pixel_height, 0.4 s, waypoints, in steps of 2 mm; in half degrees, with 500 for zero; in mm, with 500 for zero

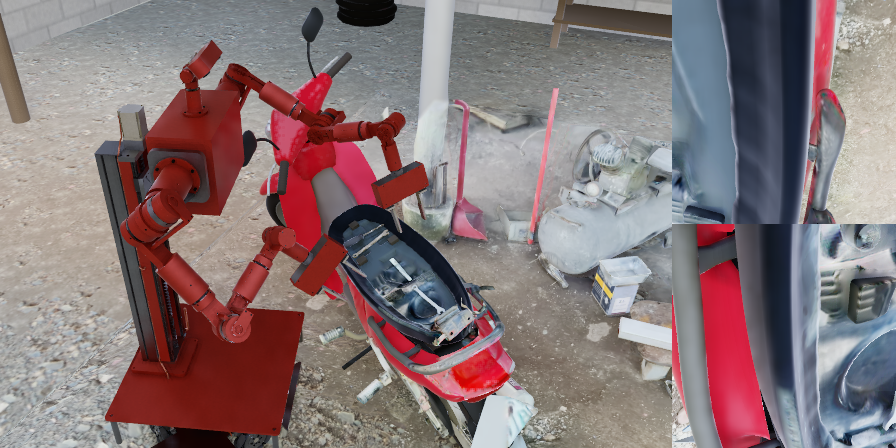R 47 1212 1456, 73 68 13, 60 -72 36, 83. L 231 1126 1658, 30 95 -10, 86 -22 47, 83. Camera 1937, 0 56 83, 100 0 0

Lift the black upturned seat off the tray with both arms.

R374299334497505498499 L415239375500500500499
